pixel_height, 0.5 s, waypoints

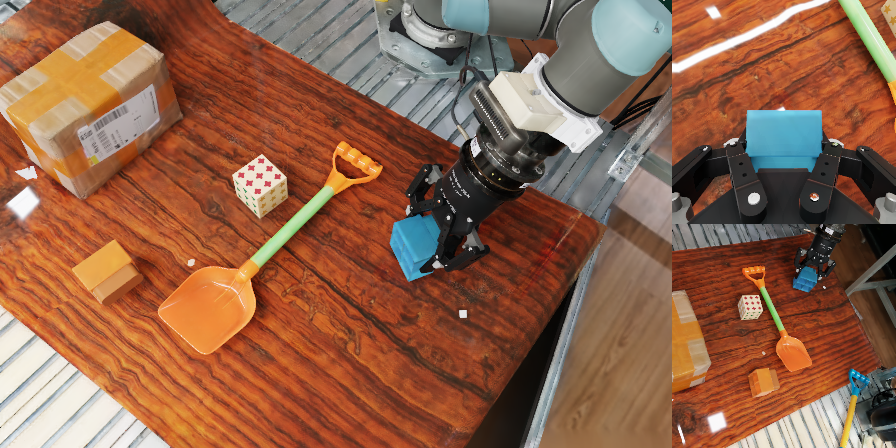R 137 701 354, -40 90 -16, -37 0 93, 65. Camera 745, 3 87 48, 100 -4 0

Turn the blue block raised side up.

R418241062527500434460
